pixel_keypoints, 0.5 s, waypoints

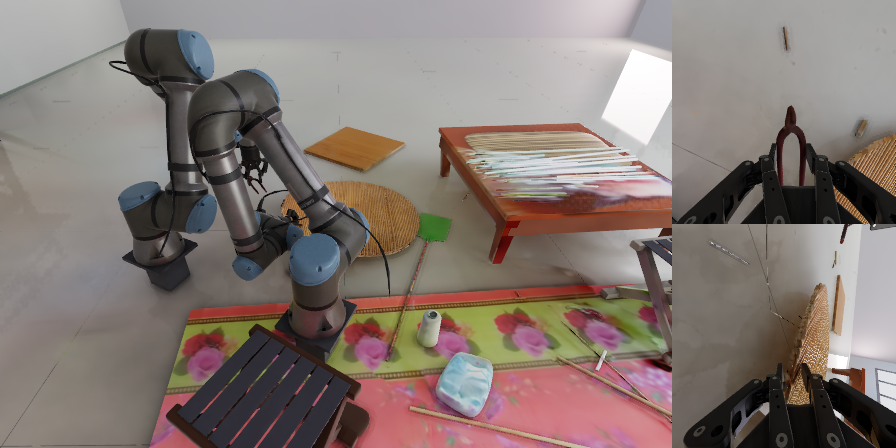R -143 19 1362, 36 6 93, 26 -96 -4, 32. L -348 -182 1571, 0 81 59, 87 -29 39, 47. Camera 908, 0 -80 -60

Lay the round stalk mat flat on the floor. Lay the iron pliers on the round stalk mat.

R443506494458512494459504495 L416398500423436495417438505
